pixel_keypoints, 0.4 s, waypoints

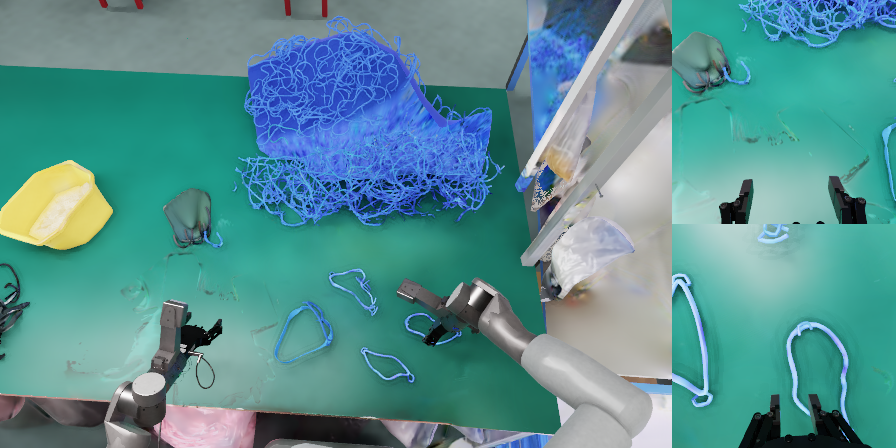R 244 288 1230, -17 46 87, 58 -67 46, 27. L -320 233 1143, 18 -39 90, 97 20 -11, 70. Camera 1261, 1 -50 -87

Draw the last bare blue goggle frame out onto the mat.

R628640444600681441617639458 L345691500
